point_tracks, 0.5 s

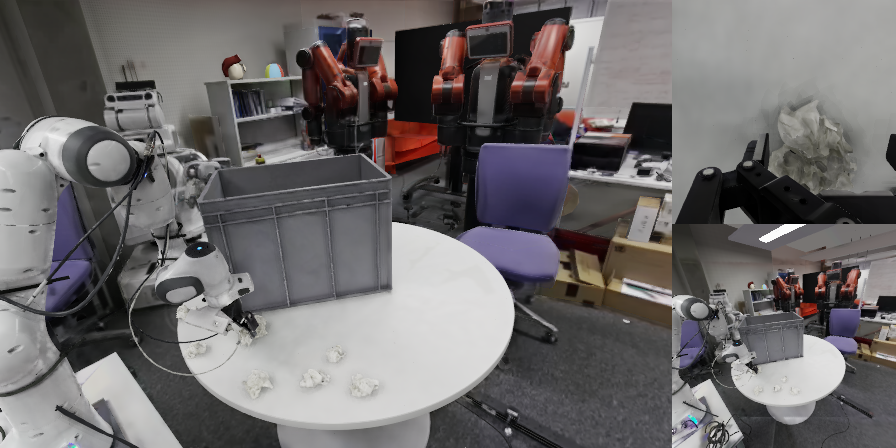R -288 334 1069, 15 80 58, -91 -11 40, 88. Camera 745, -7 -91 -40
0: (228.8, 307.2, 0.999)
1: (256.3, 337.5, 1.048)
2: (227.9, 329.2, 1.090)

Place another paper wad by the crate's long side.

0: (232.8, 310.7, 1.013)
1: (260.4, 339.7, 1.062)
2: (232.3, 331.9, 1.105)
